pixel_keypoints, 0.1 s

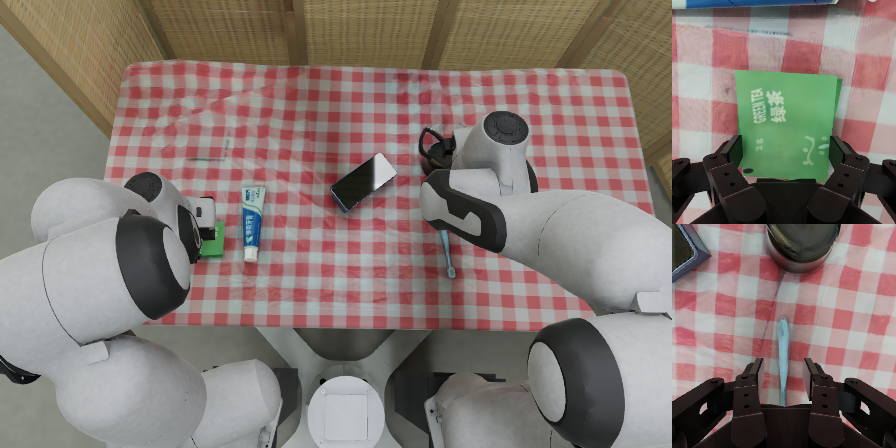R 262 -50 1027, -1 31 95, 100 -9 3, 36. L -337 37 1113, 0 30 95, 9 95 -30, 75. Camera 1092, 0 -30 -95

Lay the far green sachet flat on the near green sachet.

R627446539599477535626473535 L346501503362555501362493504
